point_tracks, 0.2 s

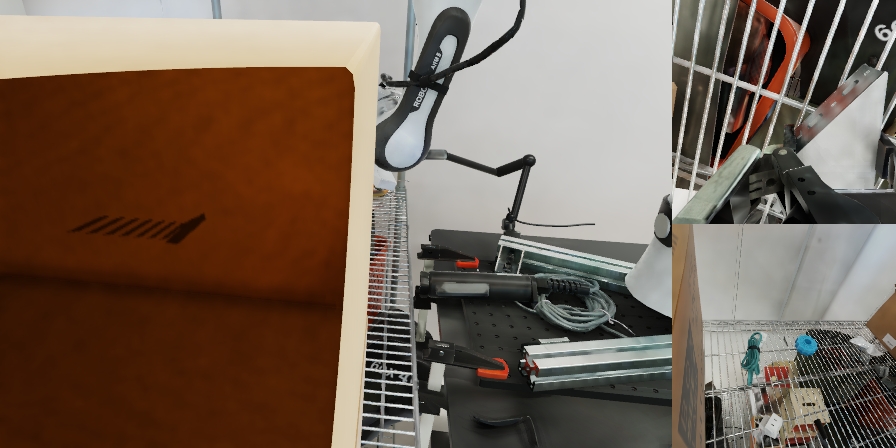R 6 25 964, 2 78 62, 20 61 -77, 54. Camera 482, 0 -89 -45
0: (337.8, 190.0, 0.889)
1: (335.2, 225.2, 0.992)
2: (342.1, 246.5, 0.935)

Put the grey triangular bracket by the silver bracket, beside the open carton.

0: (339.0, 189.5, 0.886)
1: (338.4, 230.4, 0.973)
2: (341.7, 240.3, 0.947)
